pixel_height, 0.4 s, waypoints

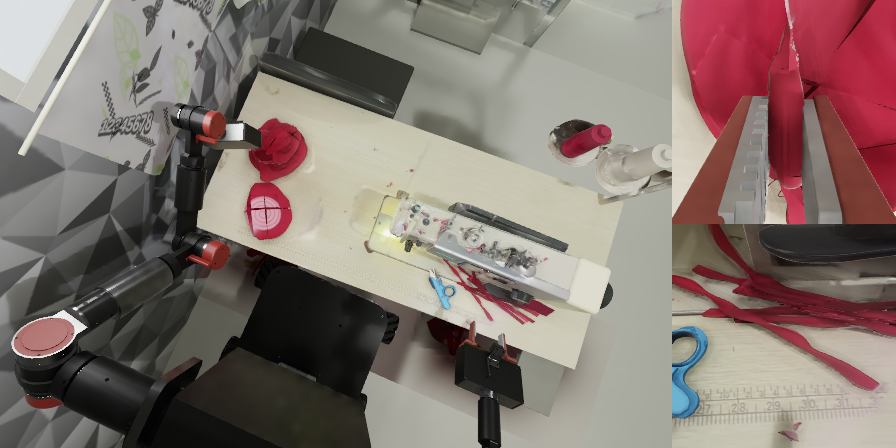R 386 905 -160, 30 63 72, 92 1 -39, 70. L -247 963 355, 25 96 13, 97 -24 -6, 8. Camera 1044, 0 99 13, 100 0 0

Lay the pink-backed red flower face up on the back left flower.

R487333139 L250148070500501500492
